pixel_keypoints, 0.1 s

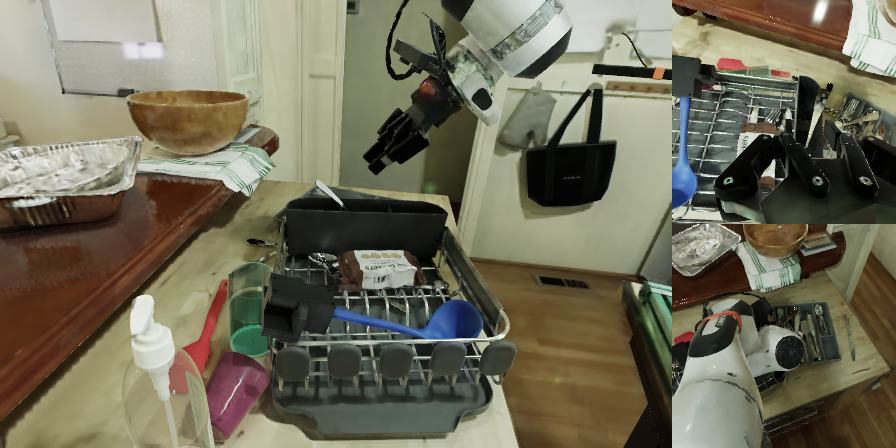R 64 -108 670, -70 64 31, -11 -53 84, 42. Camera 454, 4 -89 -45

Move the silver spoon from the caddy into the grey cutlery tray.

R573343539521422534518402540
